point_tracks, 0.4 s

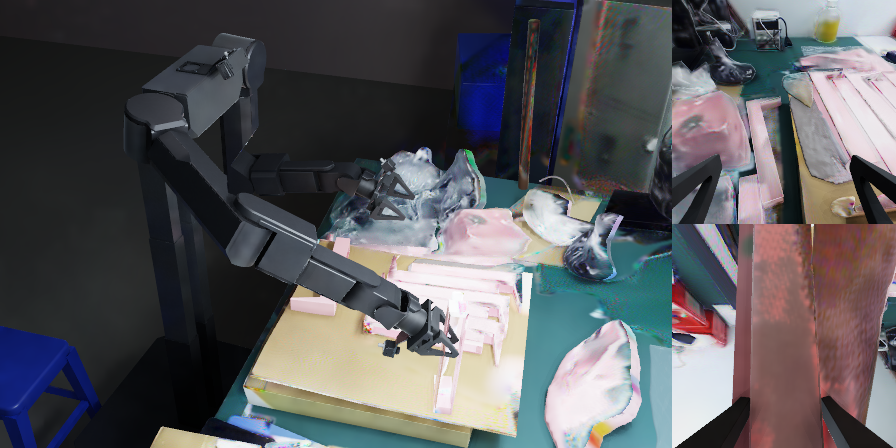R 233 244 1584, 80 54 26, 11 -57 82, 37. L 184 -47 2084, 89 46 -4, -32 54 -78, 99. Camera 1361, 0 -83 -56
0: (405.8, 315.6, 1.553)
1: (452.6, 356.1, 1.561)
2: (452.4, 336.3, 1.608)
10: (365.2, 185.5, 2.089)
11: (400.0, 218.4, 2.037)
12: (411.3, 194.6, 2.130)

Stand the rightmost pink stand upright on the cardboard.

0: (406.1, 319.3, 1.557)
1: (453.1, 352.7, 1.579)
2: (453.0, 345.8, 1.596)
